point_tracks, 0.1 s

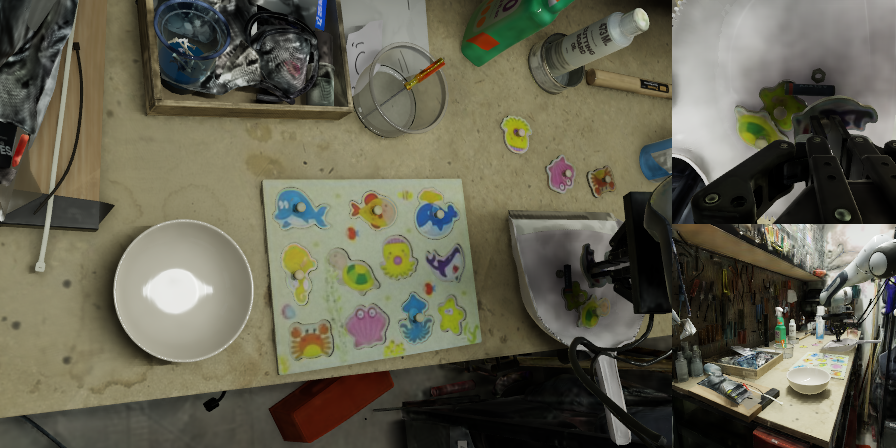R 378 66 953, -38 23 90, 2 -97 26, 11. Camera 715, 48 -14 -87
0: (671.4, 254.1, 0.846)
1: (602.7, 281.3, 0.949)
2: (600.8, 259.8, 0.957)

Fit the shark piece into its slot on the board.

0: (645.4, 267.0, 0.788)
1: (572.0, 281.1, 0.895)
2: (568.3, 266.5, 0.896)
